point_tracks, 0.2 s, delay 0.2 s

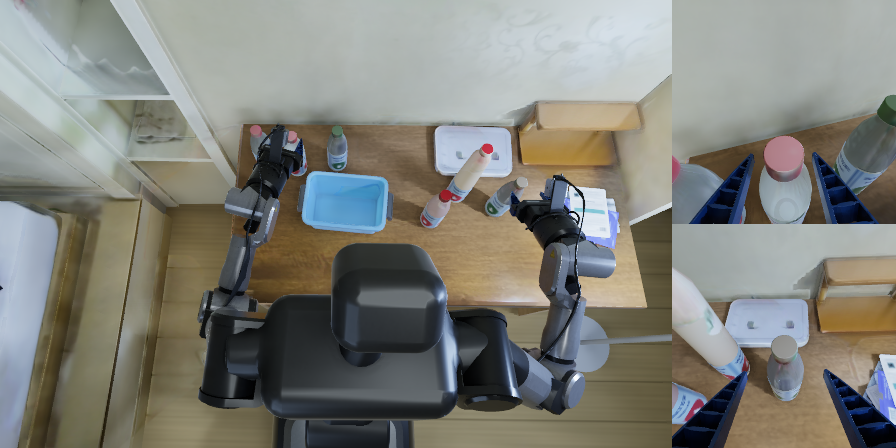R 507 -75 1096, 1 -56 83, 100 1 -1, 73. L -130 -240 1191, 25 -74 63, 96 25 -9, 52. Camera 1261, 0 -30 -95
0: (546.2, 220.9, 0.997)
1: (510.0, 195.6, 1.097)
2: (545.2, 196.0, 1.096)
10: (276.7, 167.6, 1.116)
11: (302.8, 143.3, 1.188)
12: (278.9, 137.5, 1.194)

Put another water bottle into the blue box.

0: (546.2, 220.9, 0.997)
1: (510.1, 195.7, 1.097)
2: (545.1, 196.1, 1.096)
10: (277.1, 165.9, 1.115)
11: (294.7, 139.5, 1.189)
12: (288.0, 137.8, 1.190)
